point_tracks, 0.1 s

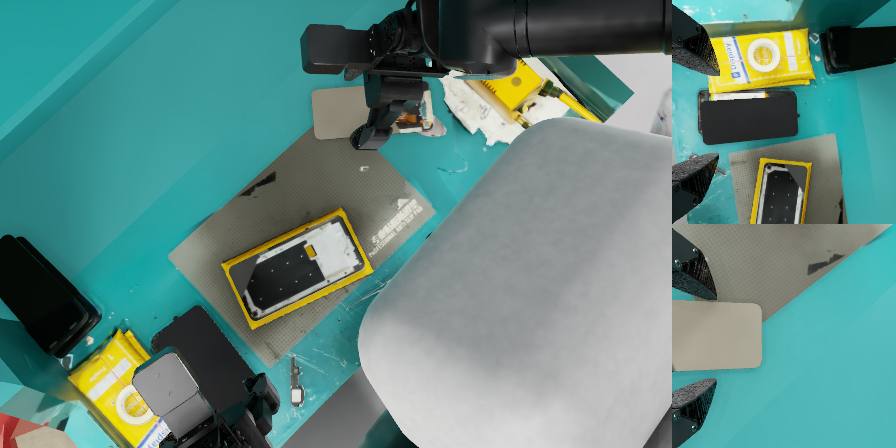R 19 -152 1188, -34 20 92, -8 -98 18, 78. L -135 204 1013, -20 -13 97, 83 -55 9, 77. Camera 1154, 0 -16 -99
0: (385.9, 77.8, 1.078)
1: (353.5, 145.0, 1.179)
2: (347.3, 74.0, 1.197)
10: (224.1, 444.0, 0.896)
11: (252.1, 380.3, 1.018)
12: (179.9, 429.2, 1.009)

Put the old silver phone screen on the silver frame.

0: (386.4, 80.9, 1.083)
1: (354.4, 148.1, 1.185)
2: (348.2, 77.1, 1.203)
10: (224.3, 443.8, 0.896)
11: (252.2, 380.3, 1.017)
12: (180.1, 429.1, 1.009)
